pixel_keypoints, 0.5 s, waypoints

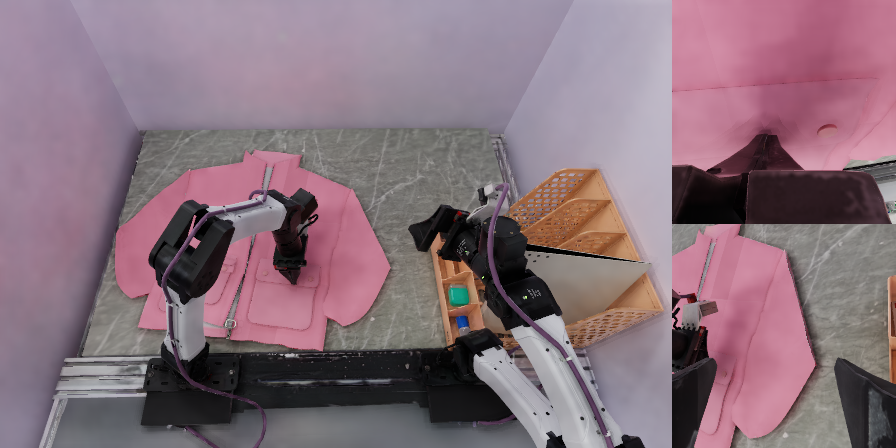R 200 13 837, -32 -55 77, 87 14 47, 87. L -103 138 1016, 10 60 79, 99 1 -13, 0. Camera 968, 2 -51 -86

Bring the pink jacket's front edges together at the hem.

R629564500 L438536506448572511440571509
